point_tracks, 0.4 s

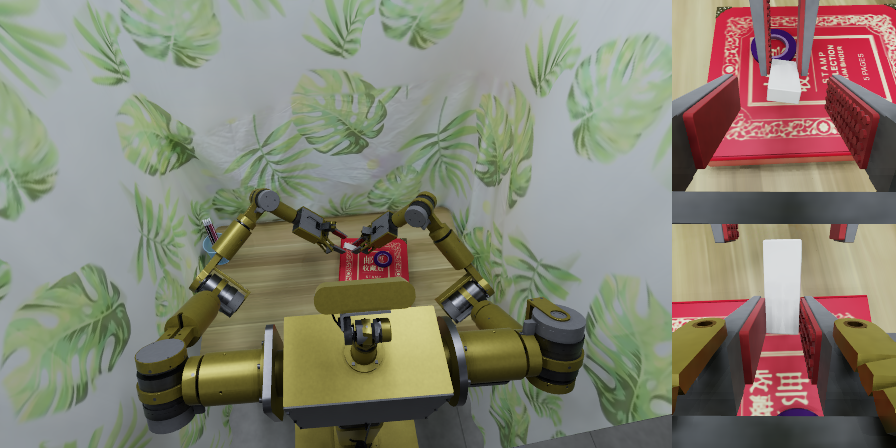R 75 85 1337, -55 43 72, 10 -82 57, 21. L 23 70 1327, 75 43 50, -10 82 -56, 54. Camera 1306, -3 -57 -82
0: (377.5, 233.8, 1.251)
1: (356.3, 252.3, 1.326)
2: (357.0, 242.7, 1.349)
10: (316.3, 229.3, 1.268)
11: (341.5, 252.5, 1.306)
12: (343.4, 235.0, 1.348)

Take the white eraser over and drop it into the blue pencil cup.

0: (377.5, 233.8, 1.251)
1: (356.4, 251.6, 1.328)
2: (357.0, 243.5, 1.347)
10: (317.4, 229.9, 1.269)
11: (342.4, 253.3, 1.308)
12: (344.4, 235.3, 1.350)
